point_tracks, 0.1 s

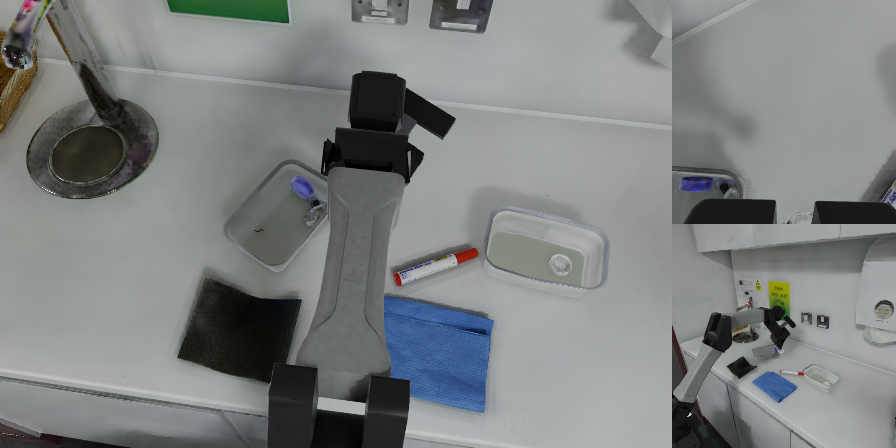R 41 -28 753, 18 -2 98, 82 55 -13, 0. Camera 750, 0 -50 -86
0: (353.5, 202.4, 0.635)
1: (360.0, 199.7, 0.755)
2: (372.4, 207.9, 0.752)

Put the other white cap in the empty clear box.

0: (419.2, 205.3, 0.633)
1: (412.9, 196.8, 0.752)
2: (426.1, 203.3, 0.750)
